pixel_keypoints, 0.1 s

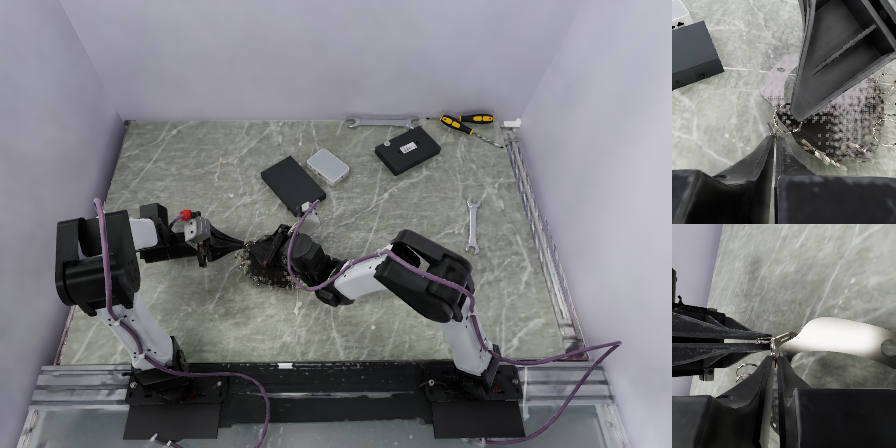R -181 52 997, -67 -45 59, 56 20 80, 4. L -226 46 1001, 96 -14 25, 23 87 -43, 3. Camera 957, 3 -51 -86

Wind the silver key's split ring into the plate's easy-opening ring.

R454576502420535504424537499 L350546501403537500403527497
